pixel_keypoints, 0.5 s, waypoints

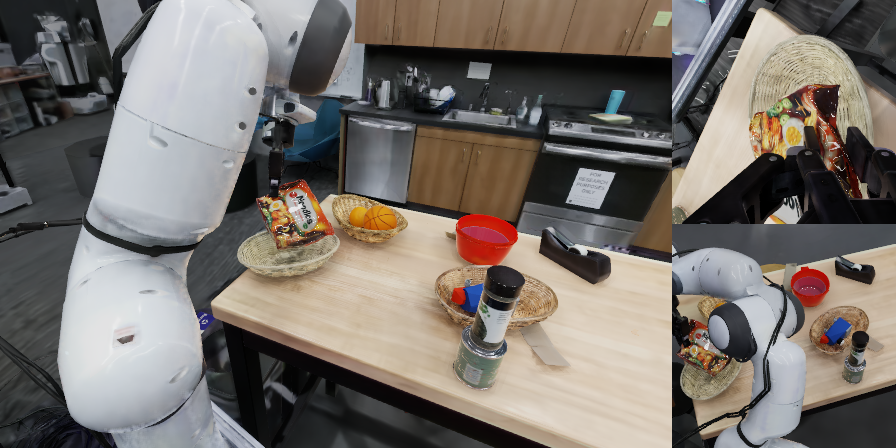R -145 -72 814, -8 100 -5, -15 4 99, 28. Camera 497, 2 -87 -49

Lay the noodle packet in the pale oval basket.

R441378512433452527434454494
